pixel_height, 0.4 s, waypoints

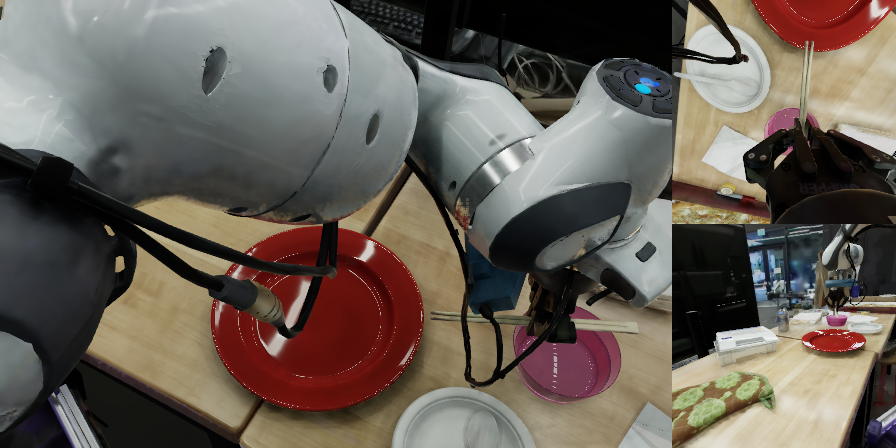R 223 637 368, 1 100 2, 8 -2 100, 12. Camera 719, 0 78 62, 100 0 0

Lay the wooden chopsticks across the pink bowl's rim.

R566335072498503502489
